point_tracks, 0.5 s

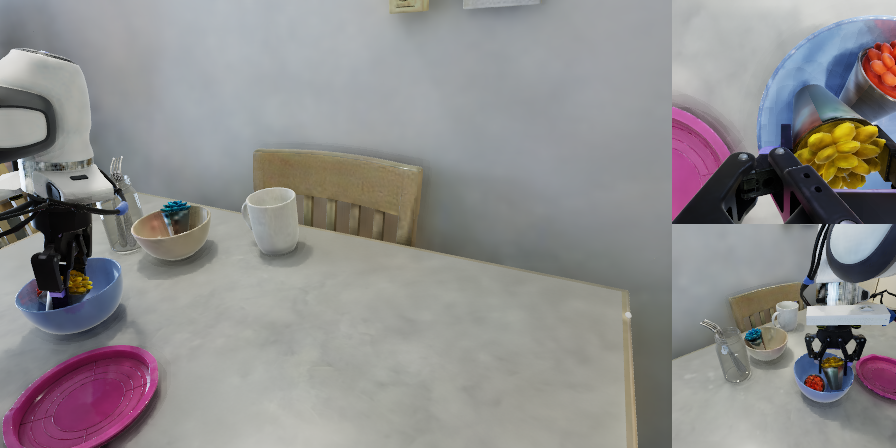R -411 106 662, -13 93 35, -14 -37 92, 56. Camera 431, -8 -89 -45
0: (62.5, 220.6, 0.619)
1: (58.4, 306.1, 0.627)
2: (79.8, 280.6, 0.696)

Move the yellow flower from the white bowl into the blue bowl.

0: (66.2, 224.4, 0.626)
1: (69.6, 301.3, 0.654)
2: (79.1, 289.3, 0.686)
